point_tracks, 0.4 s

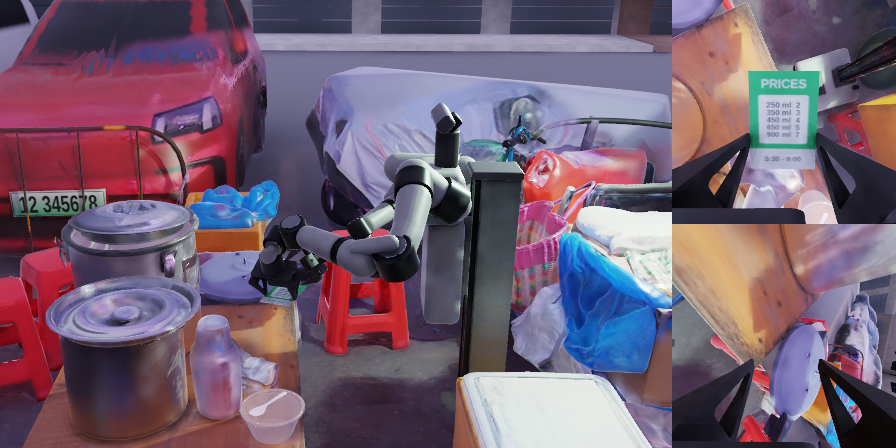R -130 147 2162, -80 56 23, -57 -82 1, 77. L -142 176 1860, 13 75 65, 95 11 -31, 79. Base. Camera 999, 0 -94 -34
0: (324.3, 251.4, 2.135)
1: (301.5, 287.3, 2.162)
2: (282.7, 260.3, 2.163)
10: (271.4, 259.2, 1.783)
11: (298.2, 295.8, 1.845)
12: (262.2, 290.6, 1.876)
base: (0.000, 0.000, 0.000)

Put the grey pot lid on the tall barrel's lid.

0: (324.3, 251.4, 2.135)
1: (301.6, 287.5, 2.162)
2: (282.6, 260.2, 2.163)
10: (271.5, 259.2, 1.782)
11: (297.0, 295.7, 1.846)
12: (263.4, 290.8, 1.874)
base: (0.011, -0.005, -0.039)
